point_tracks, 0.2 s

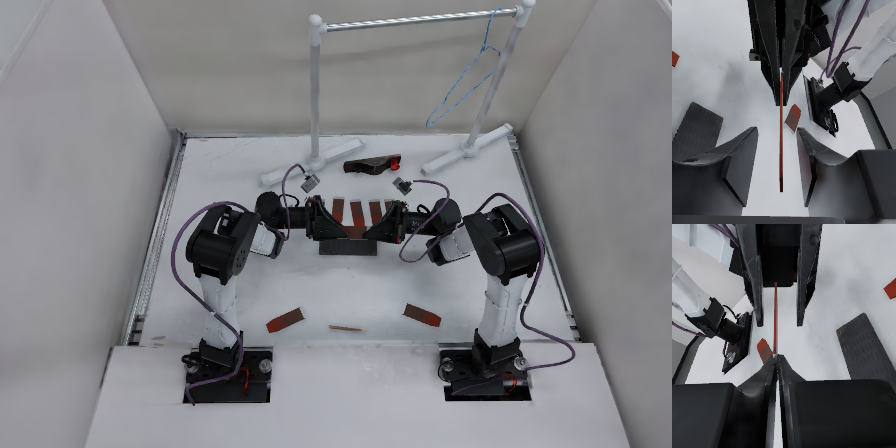R 80 23 964, -100 -8 -1, 1 -24 97, 2. L 17 16 967, 100 -3 -3, -2 23 -97, 32. Camera 978, 0 -50 -87
0: (414.4, 236.7, 0.966)
1: (367.8, 234.1, 0.954)
2: (367.2, 231.8, 0.975)
10: (295.6, 231.3, 0.970)
11: (342.5, 232.7, 0.942)
12: (342.5, 227.6, 0.992)

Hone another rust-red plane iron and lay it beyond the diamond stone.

0: (414.4, 236.7, 0.966)
1: (367.8, 234.0, 0.955)
2: (367.2, 231.9, 0.974)
10: (295.6, 230.5, 0.969)
11: (342.6, 230.3, 0.956)
12: (342.6, 228.3, 0.975)
